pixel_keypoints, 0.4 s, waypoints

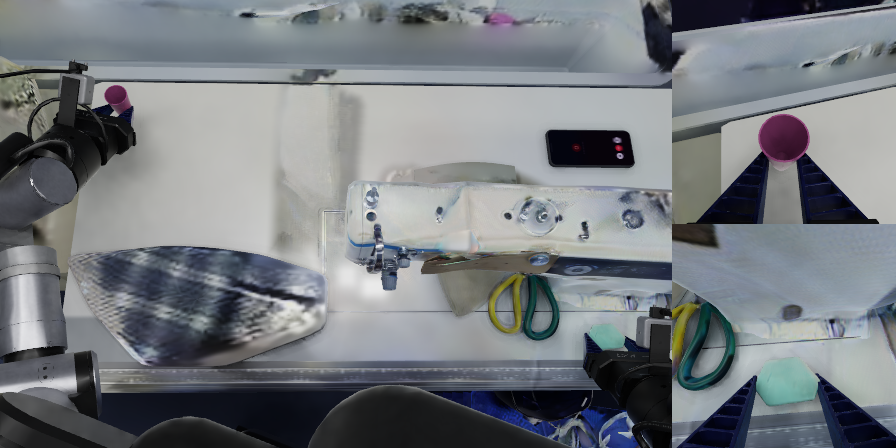R 439 186 892, 0 -40 91, 100 5 2, 59. L -367 -199 940, 16 -63 76, 98 21 -3, 28. Camera 927, 3 -30 -95

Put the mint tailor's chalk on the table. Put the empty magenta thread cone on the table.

R799739524743668523782672523 L260394533304344531284338530
